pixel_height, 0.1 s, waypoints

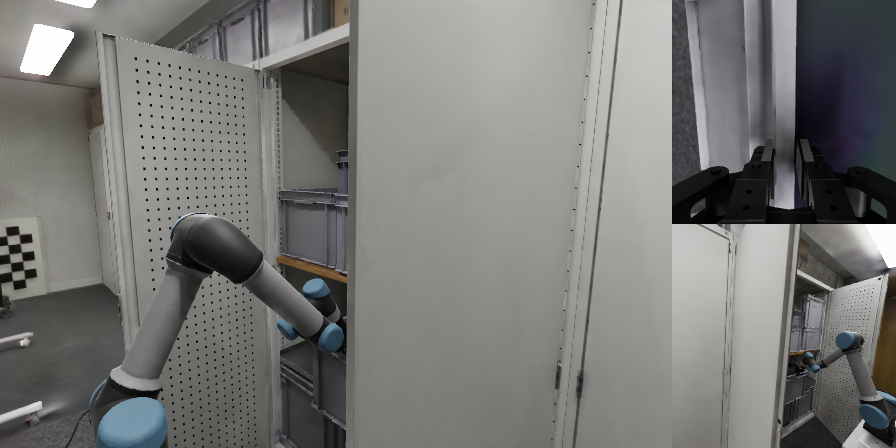R 35 609 1174, 35 87 34, 63 -49 60, 13. Camera 728, 0 14 99, 100 0 0

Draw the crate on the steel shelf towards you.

R346347124500500499487
